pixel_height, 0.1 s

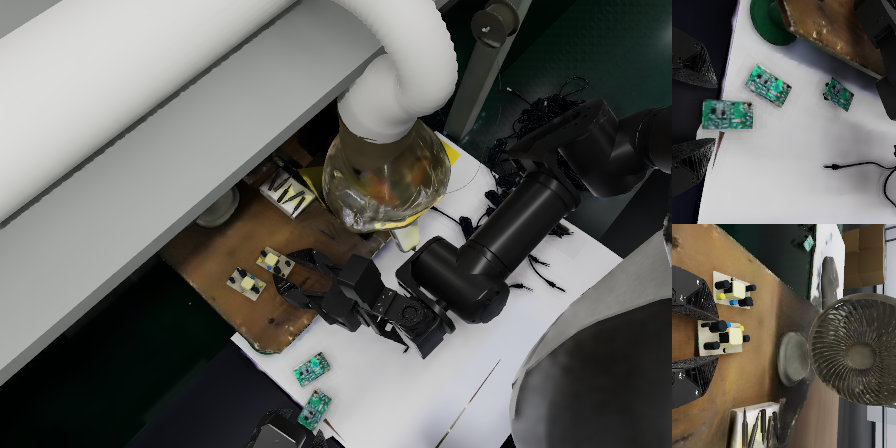R -85 760 249, -78 41 48, 53 0 85, 34. L -52 810 9, 31 81 50, 85 0 -53, 49. Camera 855, 0 92 40, 100 0 0

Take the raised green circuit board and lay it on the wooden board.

R285268095500500500511 L307421027500501500501
